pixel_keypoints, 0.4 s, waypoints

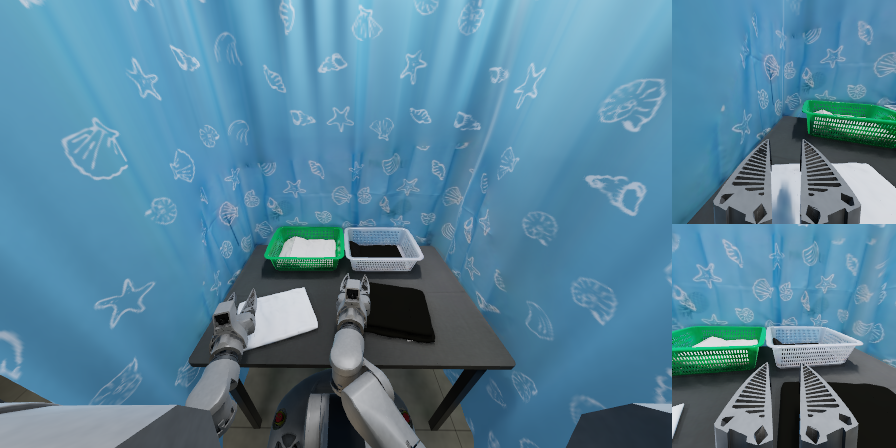R 76 204 724, 16 -29 94, 99 4 -16, 52. L -321 248 674, -26 -29 92, 96 -15 22, 53. Base. Camera 656, 0 -86 -50

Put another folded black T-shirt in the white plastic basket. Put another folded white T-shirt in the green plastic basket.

R513651452507611463530614451 L391700409411643427383657412 B500500500
